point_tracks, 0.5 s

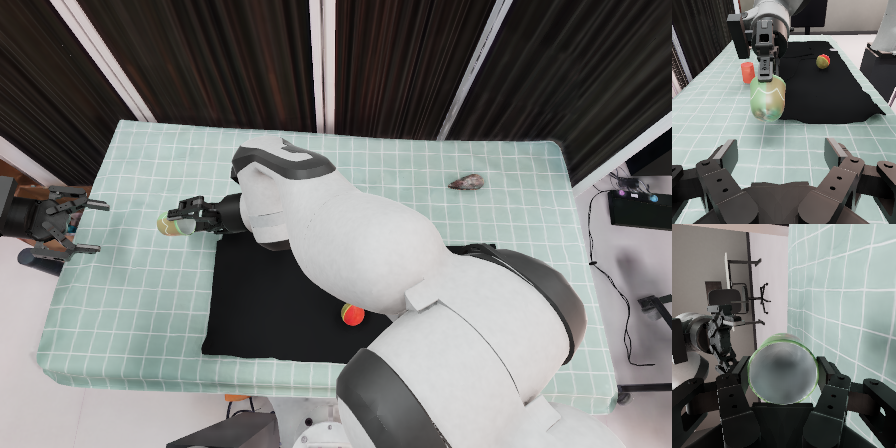R -308 -6 800, -94 13 32, 34 36 87, 57. L -463 7 768, 91 14 38, 0 93 -36, 78. Camera 864, 1 -36 -93
0: (236.0, 213.1, 0.762)
1: (172.4, 213.9, 0.766)
2: (197.7, 227.6, 0.833)
10: (25.8, 218.4, 0.722)
11: (94.6, 251.5, 0.751)
12: (105.3, 204.6, 0.786)

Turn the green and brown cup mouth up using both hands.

0: (192.2, 212.4, 0.707)
1: (170.6, 230.7, 0.795)
2: (189.3, 233.6, 0.812)
10: (6.5, 217.7, 0.693)
11: (79.7, 254.7, 0.739)
12: (90.8, 207.0, 0.775)
